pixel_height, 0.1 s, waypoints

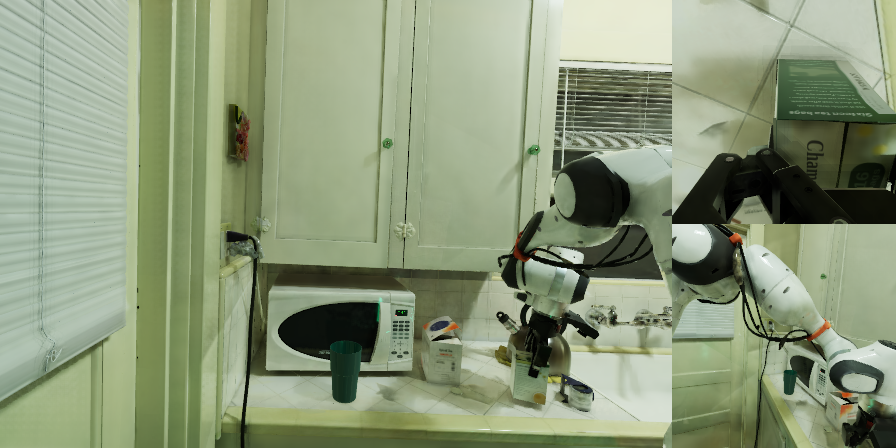R 557 415 886, -16 98 9, -34 3 -94, 65. Camera 511, 0 4 100, 100 -4 0

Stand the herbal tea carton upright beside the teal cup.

R533367105497501500459
